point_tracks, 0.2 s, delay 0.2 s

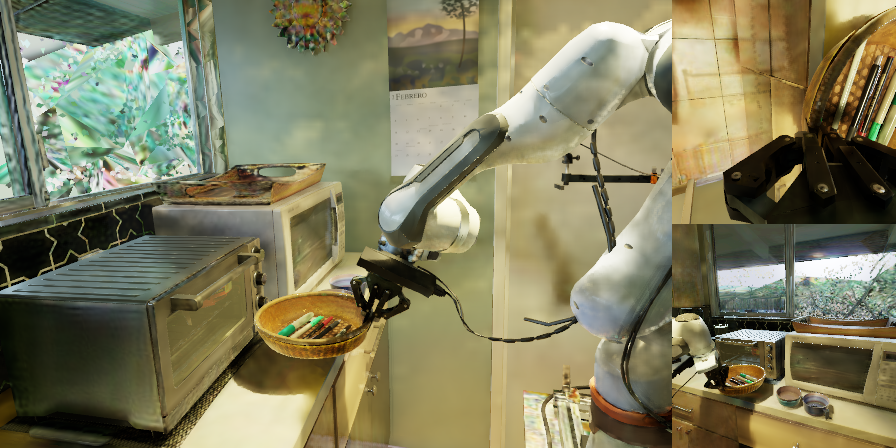R 65 206 919, -33 90 29, -91 -39 17, 6. Camera 741, -5 -97 -22
0: (388.7, 273.3, 0.884)
1: (373.3, 326.3, 0.917)
2: (361.6, 320.8, 0.921)

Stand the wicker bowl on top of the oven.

0: (408.4, 228.6, 0.837)
1: (388.8, 284.4, 0.873)
2: (379.5, 280.0, 0.877)
